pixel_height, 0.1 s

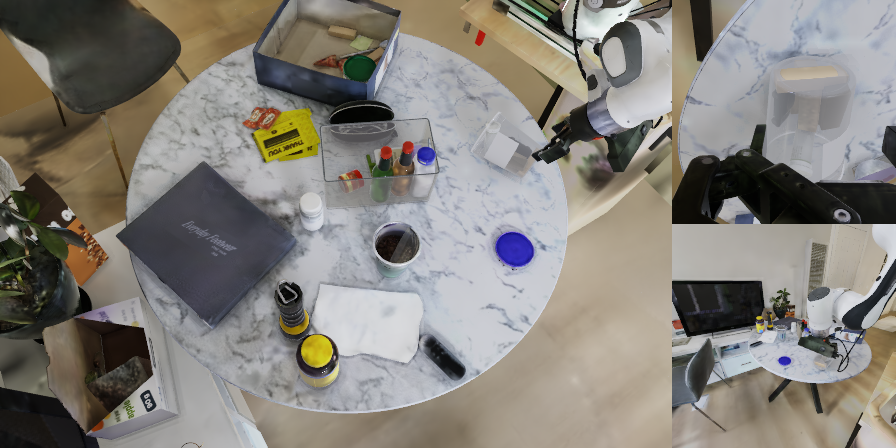R 468 970 690, -31 92 25, -61 1 -79, 88. Camera 1094, 0 89 45, 100 0 0

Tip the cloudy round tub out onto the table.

R543147118506500509499
